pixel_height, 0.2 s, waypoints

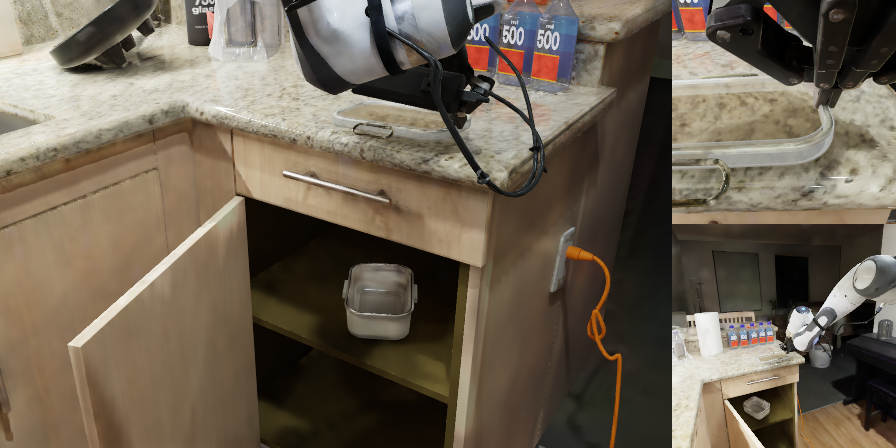R 166 288 931, 35 80 50, 81 1 -58, 3. Camera 328, 0 43 90, 100 0 0

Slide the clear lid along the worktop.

R456124028500499498497
